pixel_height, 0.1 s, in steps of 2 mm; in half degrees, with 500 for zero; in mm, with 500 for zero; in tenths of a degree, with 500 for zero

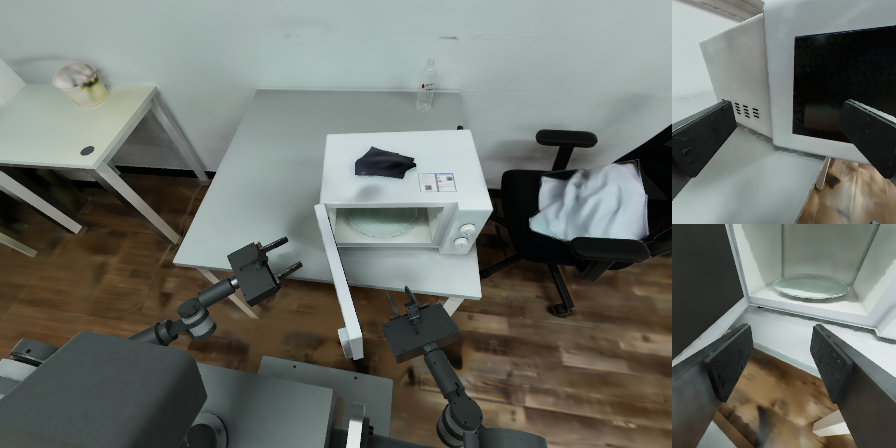R 100 799 286, -30 31 90, 95 -1 32, 47. L -195 749 403, 87 0 50, 50 1 -87, 86. Base. Camera 1642, -7 83 55, 100 9 0

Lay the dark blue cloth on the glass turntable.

R404279435503511509499 L290253446500500500500 B500500499
